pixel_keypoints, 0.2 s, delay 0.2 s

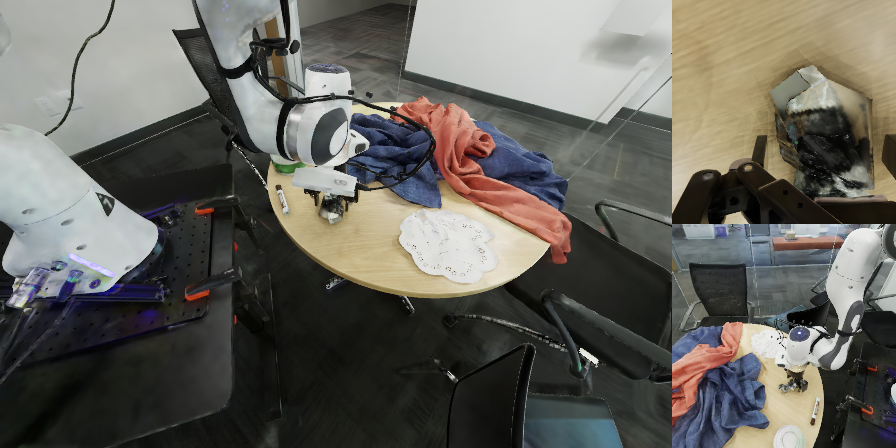R -11 -50 667, 1 62 78, -97 -19 16, 83. Camera 507, -1 -62 -78

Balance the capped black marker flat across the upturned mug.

R495423497513477498481469496
